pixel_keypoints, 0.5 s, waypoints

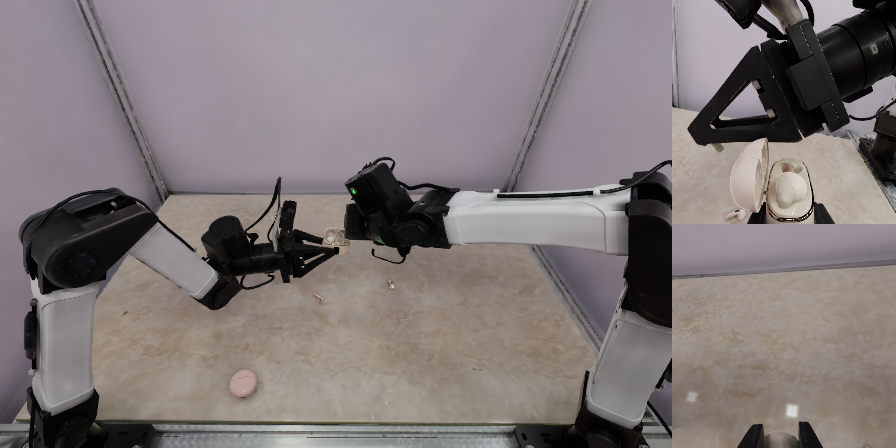R 50 -10 694, -22 -9 97, 97 4 22, 18. L -18 49 651, 99 -14 0, 7 48 -87, 23. Camera 642, -1 -77 -64

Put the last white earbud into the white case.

R533531378507478377523484381 L430550500491545504490529496
